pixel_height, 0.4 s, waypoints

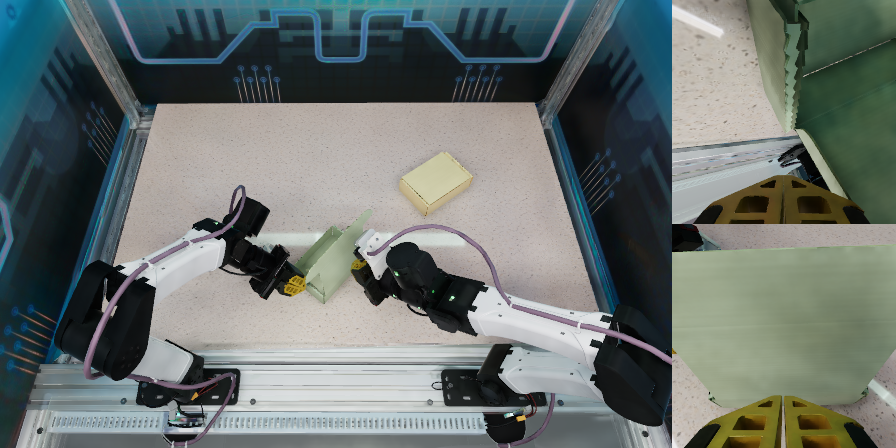R 42 817 377, -63 55 55, 66 0 75, 0. L -75 863 353, 71 69 -15, 58 -44 69, 0. Camera 946, 0 86 50, 100 0 0

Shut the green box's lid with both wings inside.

R358266129500500500500 L309276088505500497500
